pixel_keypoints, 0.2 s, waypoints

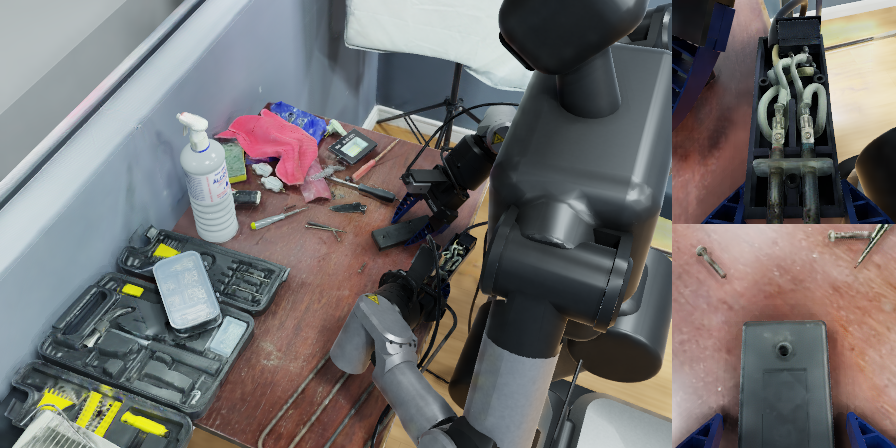R 140 14 1432, -62 66 42, -35 -72 60, 62. L 185 109 1333, 52 -23 82, 80 46 -38, 45. Camera 1131, 0 -63 -77

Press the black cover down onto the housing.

R608452499573525506563498493 L569615500608595502585576498
